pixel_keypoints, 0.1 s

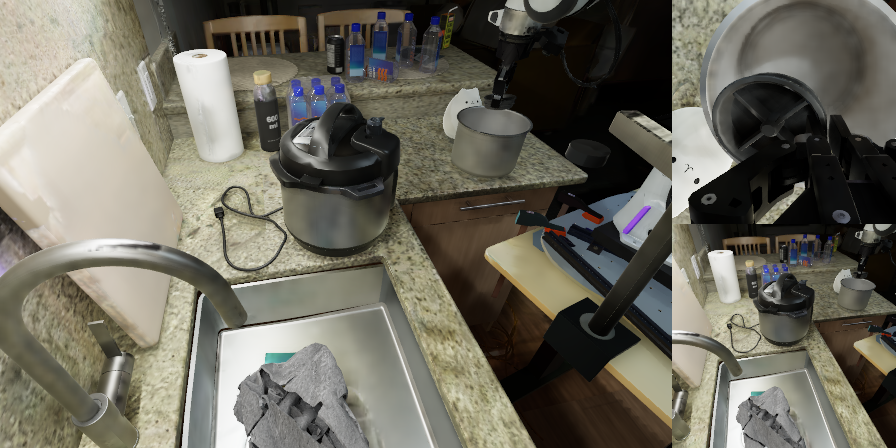R 421 -320 950, 3 73 68, -51 60 -62, 8. Camera 555, -1 -77 -64

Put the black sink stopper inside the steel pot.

R670280538657344533656349538
